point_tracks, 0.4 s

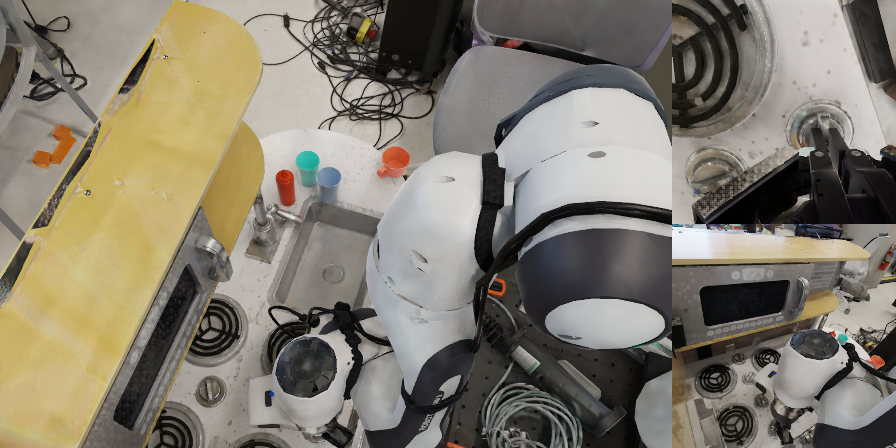R -30 321 962, 2 47 88, 76 57 -32, 9. Camera 1090, 0 -48 -88
0: (313.3, 408.4, 0.856)
1: (310.9, 417.2, 0.966)
2: (324.2, 429.2, 0.957)

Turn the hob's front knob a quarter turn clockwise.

0: (301.6, 413.7, 0.855)
1: (314.2, 417.1, 0.967)
2: (319.7, 428.8, 0.958)
